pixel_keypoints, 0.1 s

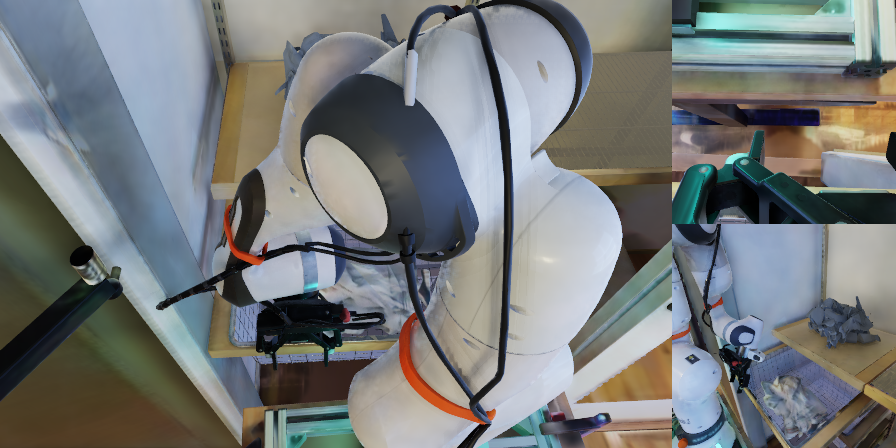R -64 260 847, 3 91 41, -100 5 -6, 88. Camera 704, 0 -60 -80

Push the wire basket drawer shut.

R466641507498716509443722511
